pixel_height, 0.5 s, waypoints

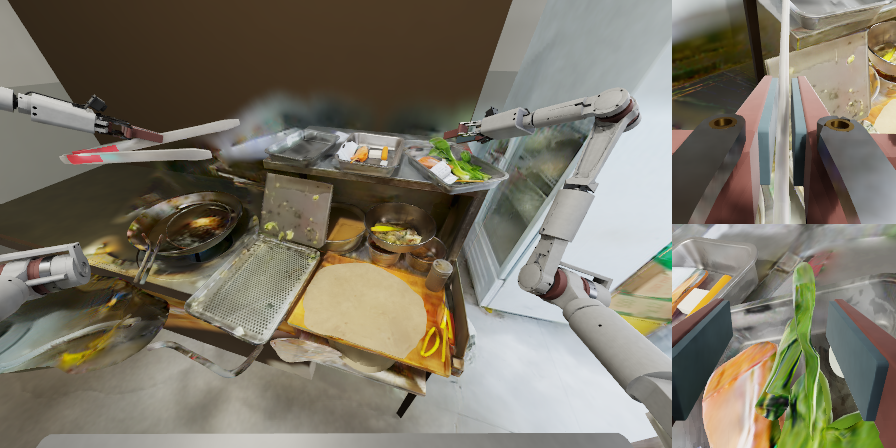R 359 227 709, -43 45 79, 89 33 30, 50. L -467 188 599, 62 50 61, 70 1 -72, 7. Base. Head 0 38. Camera 702, 0 62 78, 100 0 0

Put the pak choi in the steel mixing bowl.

R451143451492493525474 L156138512499501500493 B500500500 E500499
